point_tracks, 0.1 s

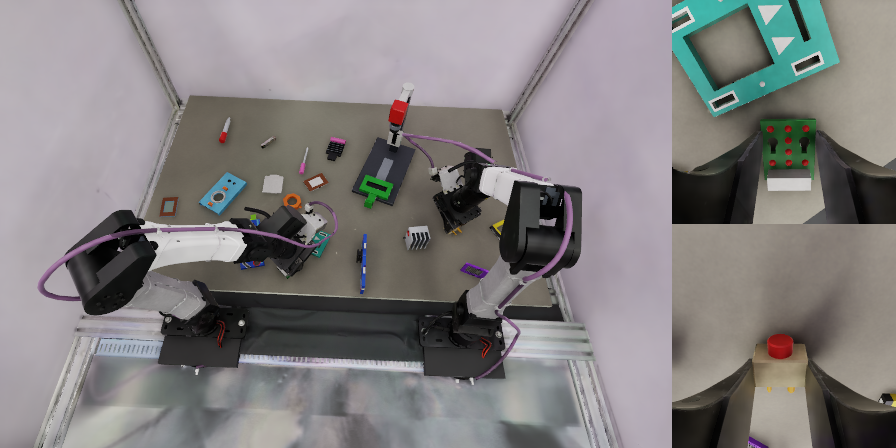R 326 2 977, -12 29 95, 88 -41 24, 38. L -109 95 921, 35 14 92, 69 63 -36, 44. Camera 869, 2 -49 -87
0: (474.1, 210.6, 0.863)
1: (444.3, 228.8, 0.970)
2: (460.9, 220.4, 0.984)
10: (270.4, 257.8, 0.810)
11: (302.4, 268.2, 0.909)
12: (286.7, 252.1, 0.932)

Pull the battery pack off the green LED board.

0: (473.5, 212.9, 0.864)
1: (440.8, 233.3, 0.967)
2: (462.6, 222.4, 0.987)
10: (270.0, 257.9, 0.810)
11: (304.4, 271.1, 0.906)
12: (284.1, 250.3, 0.936)
